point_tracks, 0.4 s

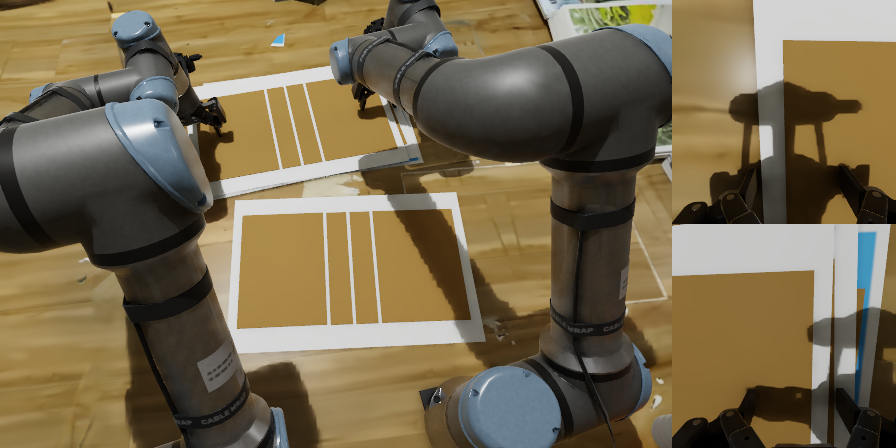R 101 -284 1089, -13 48 87, 97 -14 22, 79. L -309 -200 1048, 12 43 89, 97 -25 0, 79. Camera 852, 1 -46 -89
0: (389.6, 67.5, 0.985)
1: (358.2, 107.8, 1.078)
2: (397.1, 104.6, 1.100)
10: (181.0, 103.4, 0.941)
11: (223.6, 132.7, 1.048)
12: (182.1, 143.5, 1.048)

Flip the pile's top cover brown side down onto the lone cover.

0: (389.1, 68.0, 0.985)
1: (357.7, 108.2, 1.078)
2: (396.7, 105.0, 1.101)
10: (180.8, 102.1, 0.938)
11: (223.5, 131.5, 1.045)
12: (181.9, 142.3, 1.046)
